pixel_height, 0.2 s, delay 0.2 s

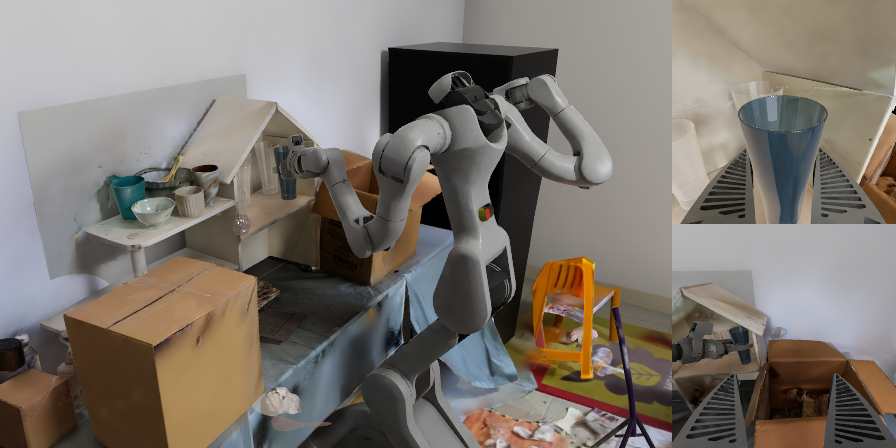R 268 391 2000, -77 37 52, 56 2 83, 118. L -167 557 2063, -29 31 90, 95 -5 32, 84. Camera 956, 0 34 94, 100 0 0

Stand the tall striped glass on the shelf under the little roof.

L287173388499500499495
